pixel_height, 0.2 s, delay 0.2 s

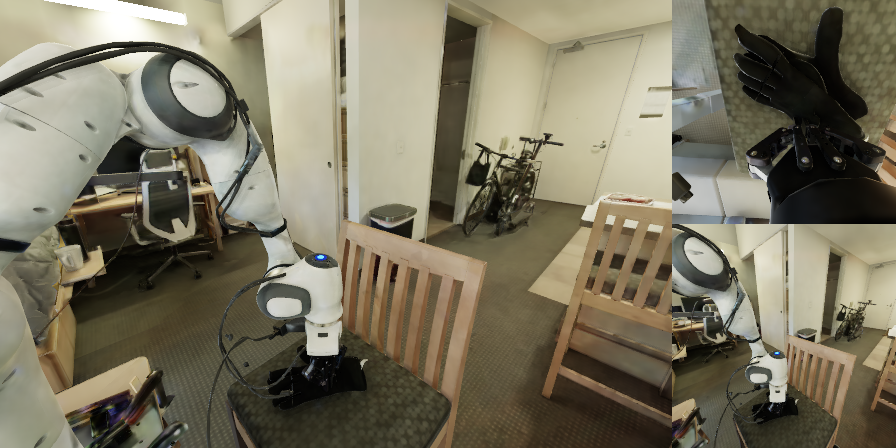R -43 605 498, -2 100 -1, 69 2 72, 9. Camera 658, -1 34 94, 100 3 0

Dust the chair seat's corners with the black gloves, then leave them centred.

R330389054500498497491
